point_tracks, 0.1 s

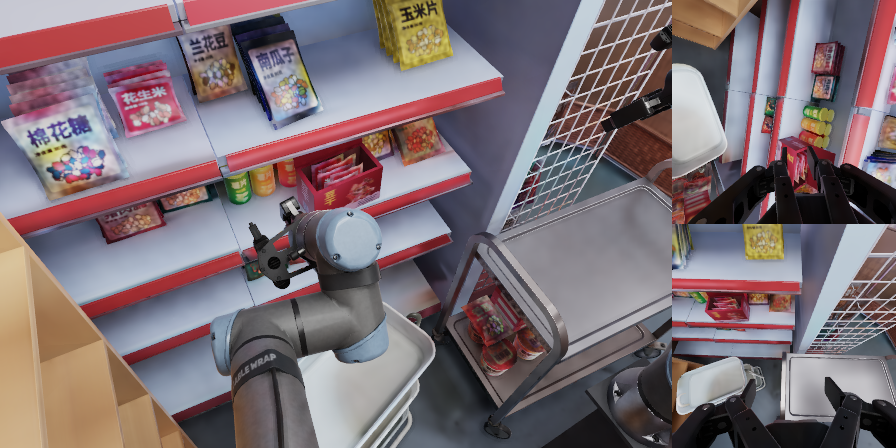R 498 -182 838, -24 18 96, 89 -35 29, 88. L -75 19 875, -30 0 95, -46 -88 -14, 30. Camera 1024, 1 -61 -79
0: (686.6, 88.6, 0.723)
1: (599.6, 128.5, 0.822)
2: (644.3, 110.5, 0.853)
10: (311.6, 236.0, 0.761)
11: (288.3, 222.7, 0.871)
12: (301.2, 246.5, 0.879)

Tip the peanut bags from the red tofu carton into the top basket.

10: (343.4, 223.5, 0.833)
11: (313.3, 212.9, 0.940)
12: (332.1, 228.0, 0.954)
